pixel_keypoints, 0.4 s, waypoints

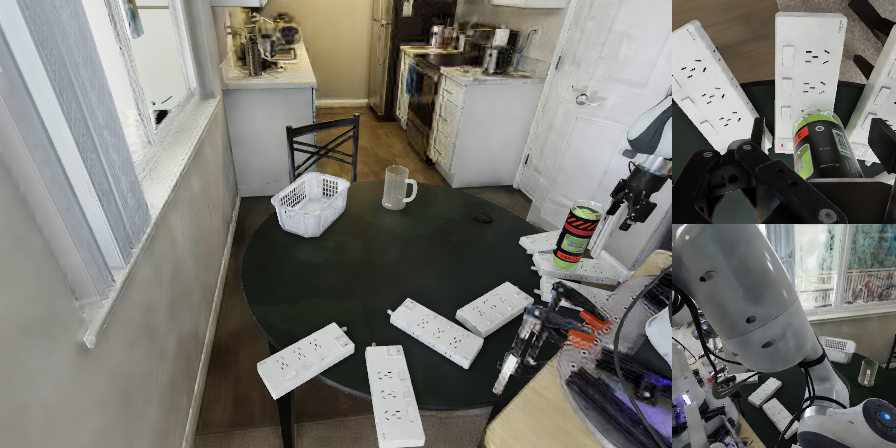R 791 -8 1024, -14 81 57, -18 55 -82, 76. Camera 738, 1 -83 -55

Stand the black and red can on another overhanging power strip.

R793421456765466464780497452
